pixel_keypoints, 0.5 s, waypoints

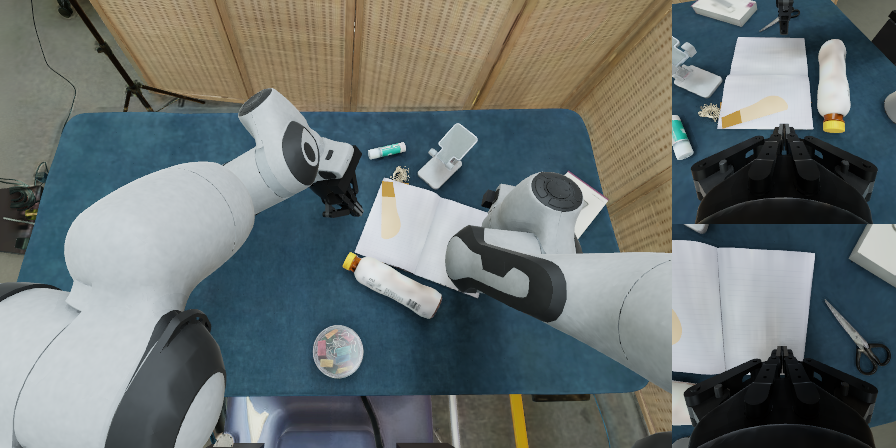R 303 73 837, -1 36 93, 95 30 -11, 1. L 42 -33 844, 53 50 69, -37 86 -35, 1. Camera 868, 0 -36 -93

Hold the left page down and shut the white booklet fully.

R679538502652561501658565502 L503448529529497528532488525
